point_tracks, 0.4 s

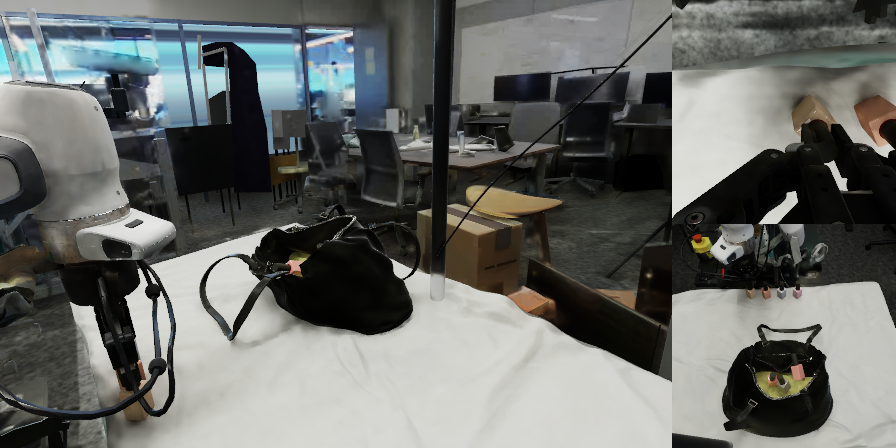R -265 187 501, 6 94 33, -55 -25 80, 17. Camera 395, -5 -95 -32
0: (104.7, 286.7, 0.462)
1: (130.0, 378.8, 0.487)
2: (126.3, 363.0, 0.516)

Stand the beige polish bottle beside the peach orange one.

0: (104.1, 286.9, 0.462)
1: (131.2, 386.8, 0.473)
2: (124.3, 356.8, 0.529)
